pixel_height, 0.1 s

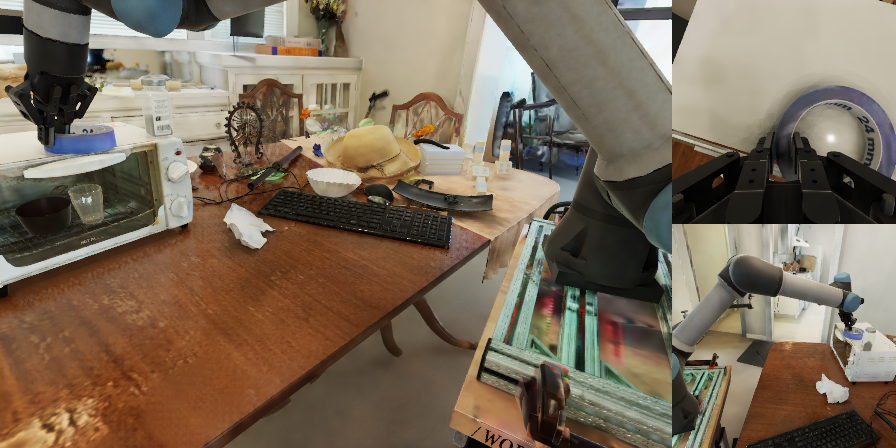R -440 154 624, -32 94 10, 31 1 95, 16. Camera 388, 2 42 91, 100 -6 0

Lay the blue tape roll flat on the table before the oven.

R073110275500500500484
